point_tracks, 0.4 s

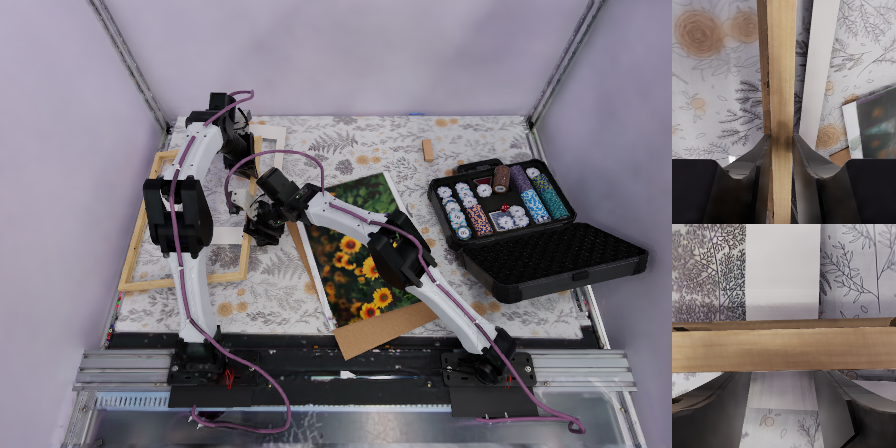R -200 28 1069, -72 34 61, 2 -86 51, 48. L -225 -136 1086, 21 16 96, 97 -12 -19, 16. Camera 954, -2 -50 -86
0: (289.4, 218.6, 0.996)
1: (258.6, 246.0, 1.052)
2: (261.6, 223.5, 1.086)
10: (231.4, 159.0, 0.970)
11: (258.2, 172.3, 1.082)
12: (245.8, 174.1, 1.089)

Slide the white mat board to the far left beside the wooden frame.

0: (289.4, 218.6, 0.996)
1: (258.2, 249.2, 1.047)
2: (262.0, 220.6, 1.091)
10: (231.4, 159.0, 0.970)
11: (255.5, 172.7, 1.084)
12: (248.5, 173.7, 1.088)
